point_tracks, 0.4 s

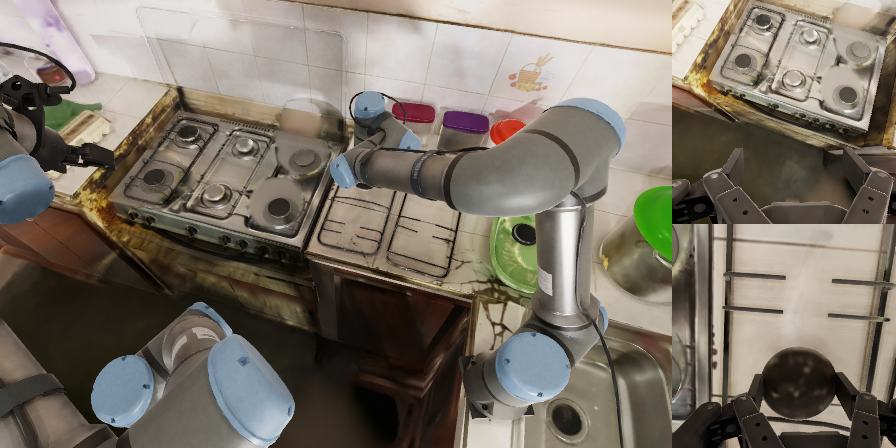R 93 -139 1151, 4 49 87, 98 16 -13, 67. L -477 -110 710, -1 9 100, 100 -5 1, 88. Camera 956, -2 -55 -83
0: (366.8, 154.9, 1.046)
1: (351.7, 177.8, 1.157)
2: (379.2, 181.8, 1.145)
10: (41.0, 149.5, 0.590)
11: (118.0, 165.9, 0.711)
12: (62.1, 168.8, 0.709)

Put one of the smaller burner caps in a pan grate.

0: (365.8, 168.1, 1.093)
1: (353.0, 189.2, 1.203)
2: (376.4, 192.7, 1.193)
